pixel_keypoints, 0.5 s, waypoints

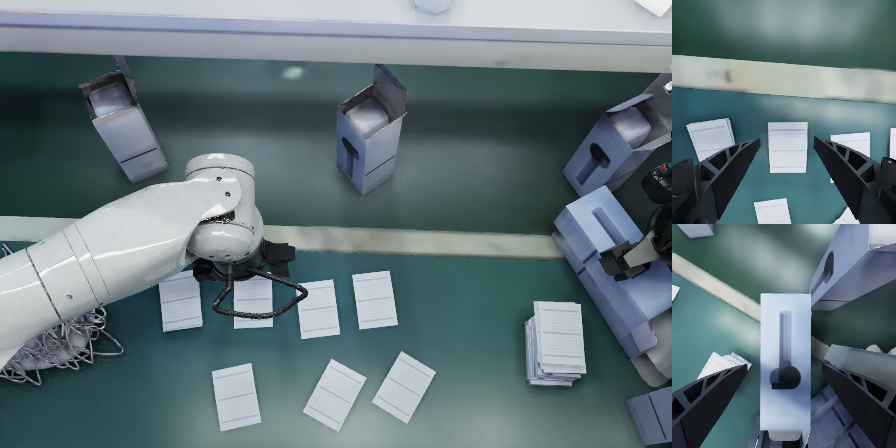R 394 34 865, -10 19 98, 88 -44 18, 89. L -127 76 970, 0 36 93, 100 -5 2, 76. Camera 969, 0 -37 -93

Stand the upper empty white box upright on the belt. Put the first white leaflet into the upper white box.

R847528535760578530824524530 L405548519446583517385587517
